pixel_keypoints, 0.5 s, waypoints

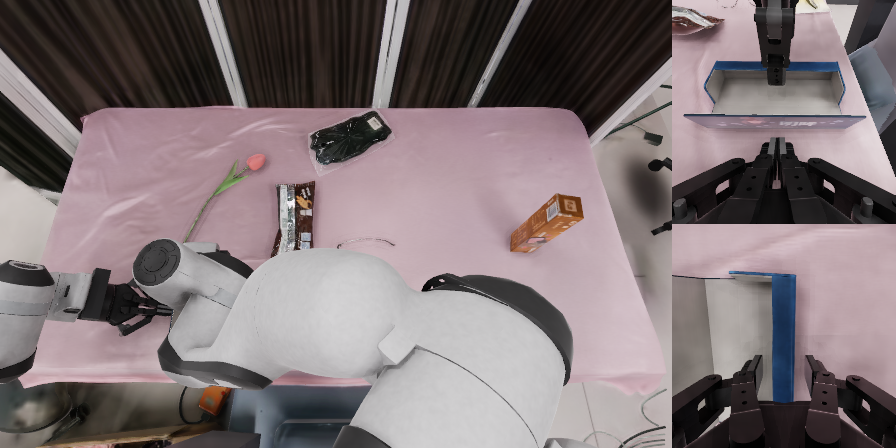R -249 182 818, -1 40 92, 100 1 1, 38. L -372 186 823, 76 27 60, 0 91 -41, 1. Camera 866, 2 -40 -92

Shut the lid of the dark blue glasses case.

R360594403365617417394617416 L273613487334630490336620486
